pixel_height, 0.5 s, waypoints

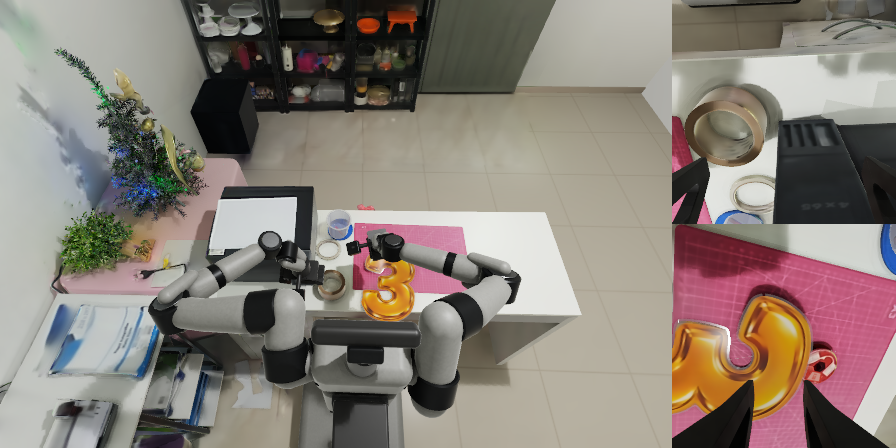R 116 1082 613, -7 97 23, -17 -24 96, 28. L -126 1050 485, 1 100 1, -100 0 7, 90. Camera 1232, -2 83 56, 100 2 0

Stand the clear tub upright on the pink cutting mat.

R345227122525477505499 L304282182500500500499
